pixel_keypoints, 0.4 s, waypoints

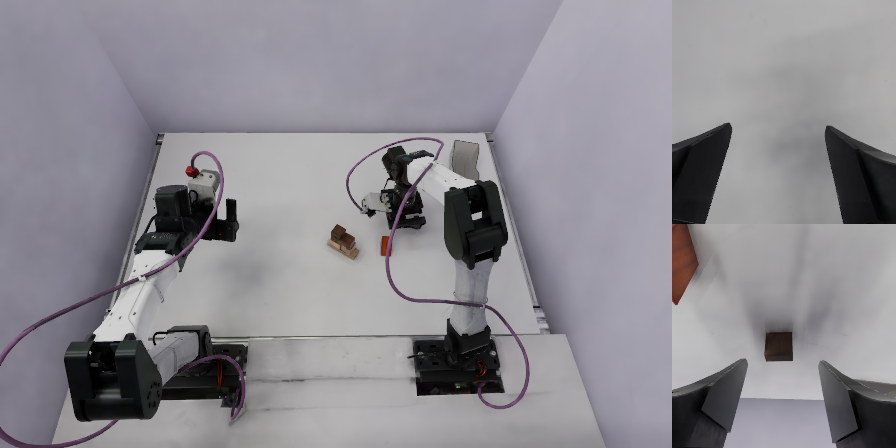R 222 -24 1060, 7 48 88, -13 -87 48, 72. L -294 -7 913, 17 -34 93, 98 16 -12, 91. Camera 940, 3 -52 -86

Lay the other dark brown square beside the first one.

R578464528580519520571477526 L358523500404501500363491500
